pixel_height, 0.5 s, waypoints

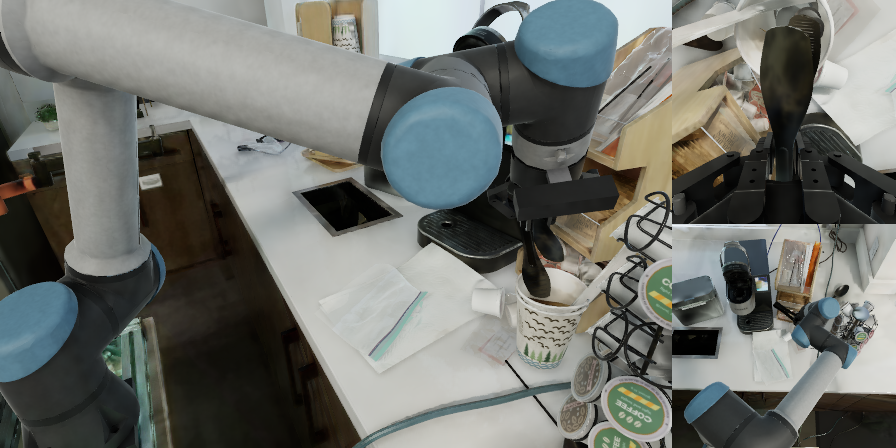R 253 296 514, 23 86 46, -97 17 17, 17. Camera 488, -4 48 87, 100 8 0

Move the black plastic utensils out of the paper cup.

R536203216500500499483
